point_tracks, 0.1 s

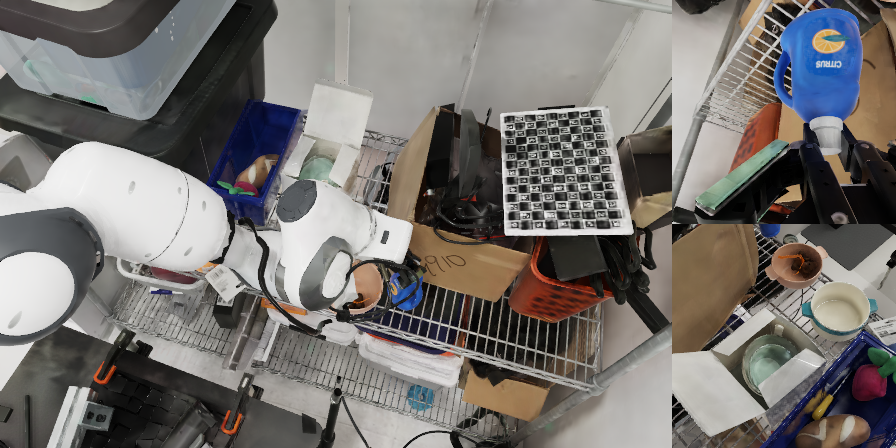R 149 78 962, 59 33 74, -31 -75 58, 21. Camera 1038, 1 -54 -84
0: (382.5, 246.7, 0.873)
1: (420.9, 274.8, 0.950)
2: (412.0, 257.2, 0.974)

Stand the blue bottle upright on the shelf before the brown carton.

0: (385.3, 262.5, 0.905)
1: (426.6, 282.7, 0.978)
2: (423.9, 273.1, 0.989)
